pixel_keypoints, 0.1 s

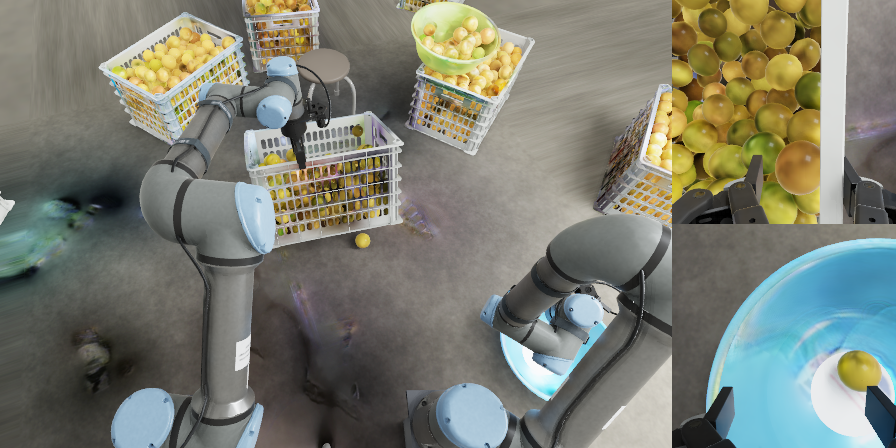R 635 271 1188, 24 25 94, 67 65 -34, 87. L -109 -195 1232, 10 64 76, 23 73 -65, 52. Camera 1331, 1 -54 -84

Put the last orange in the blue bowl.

R716622487687602489722641491 L458356499466414503463394498
